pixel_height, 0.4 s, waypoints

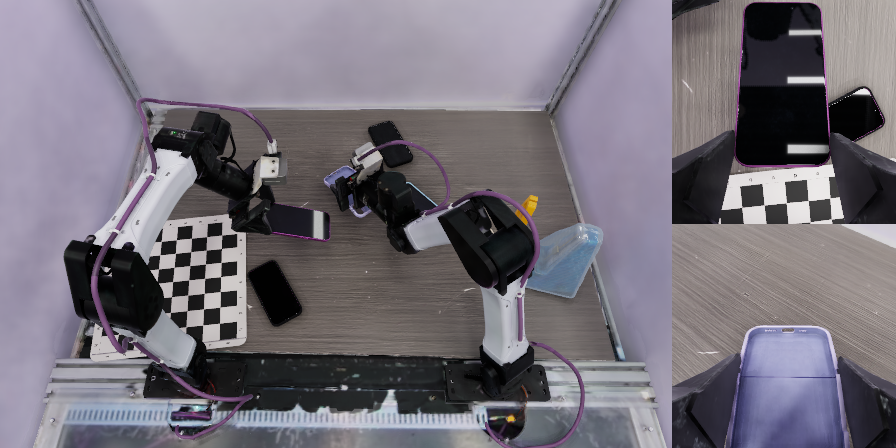R 4 865 620, -58 17 80, 81 -1 59, 75. L -151 760 464, 72 69 -2, 2 -5 -100, 72. Camera 956, -2 87 50, 100 2 0

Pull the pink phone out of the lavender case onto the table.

R347167080494531499460 L289221133505485480484
